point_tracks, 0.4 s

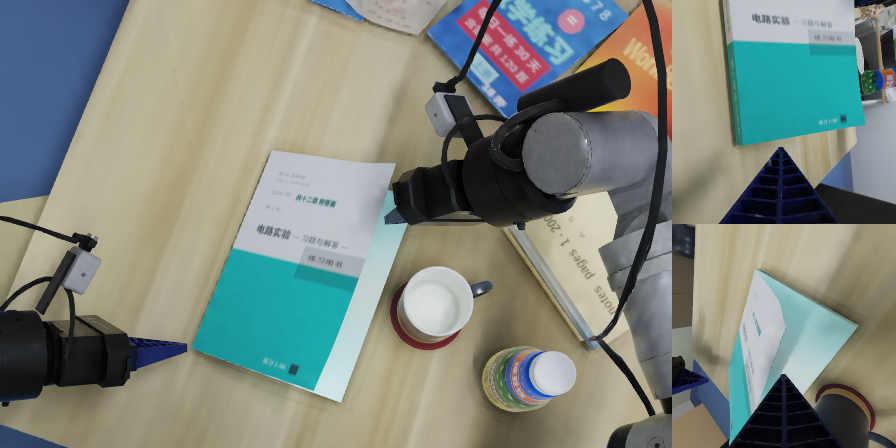R 62 -7 921, -59 13 80, 81 0 59, 0. L -175 137 922, 81 -1 58, 58 12 -80, 0. Camera 1010, 0 -22 -98
0: (468.1, 201.7, 0.825)
1: (384.3, 217.7, 0.915)
2: (398.1, 217.7, 0.927)
10: (71.5, 358.3, 0.852)
11: (182.7, 348.8, 0.914)
12: (175.0, 344.4, 0.930)

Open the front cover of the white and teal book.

0: (468.3, 201.8, 0.825)
1: (384.4, 217.8, 0.915)
2: (398.2, 217.8, 0.927)
10: (107.1, 399.5, 0.861)
11: (216.6, 379.3, 0.917)
12: (209.2, 375.4, 0.933)
